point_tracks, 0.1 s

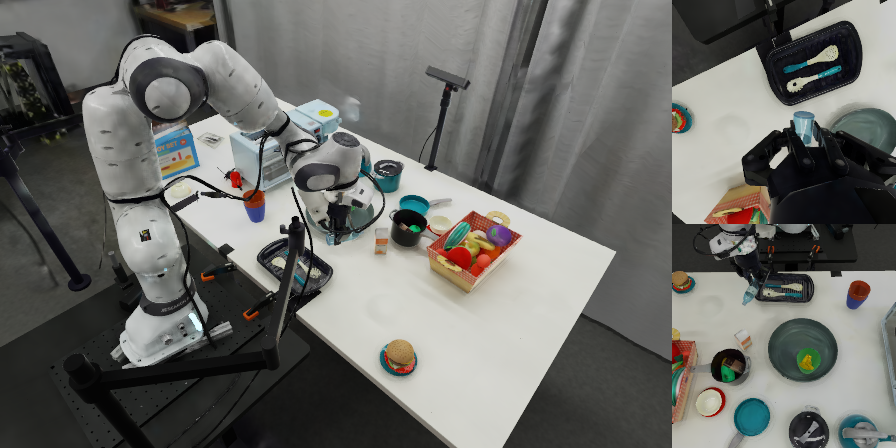R -3 40 1206, -8 71 70, -40 -67 63, 33. Camera 977, 0 -75 -66
0: (338.4, 207.9, 1.122)
1: (338.4, 243.9, 1.190)
2: (331.3, 231.5, 1.223)

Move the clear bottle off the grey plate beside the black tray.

0: (341.0, 234.2, 1.100)
1: (341.3, 266.7, 1.173)
2: (339.1, 261.8, 1.187)
